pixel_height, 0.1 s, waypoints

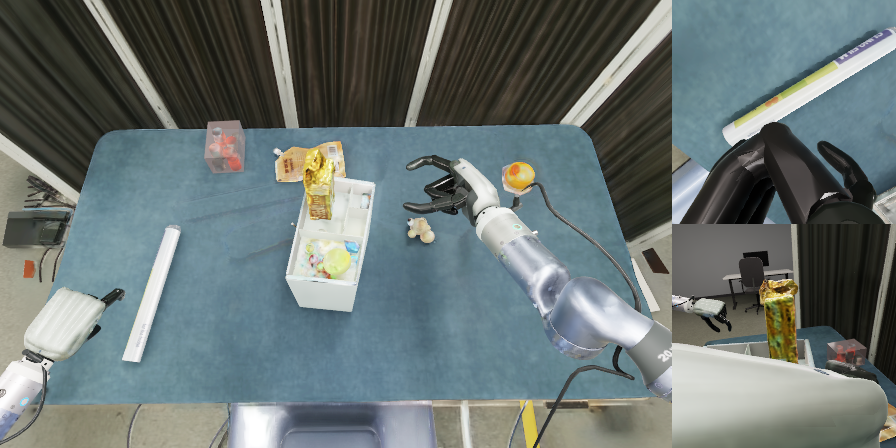R 122 534 304, -98 12 14, 15 8 99, 70, tips -27 91 121, -44 149 130, -36 79 73, -54 75 74, -70 76 61. L -438 707 128, 8 98 17, 58 -19 79, 57, tips 20 93 119, 40 142 134, 40 84 70, 54 79 61, 67 79 52. Camera 854, 0 91 40, 100 0 0

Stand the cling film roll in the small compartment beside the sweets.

R416187322499500500507t500500500i500500500 L115312137496511508498
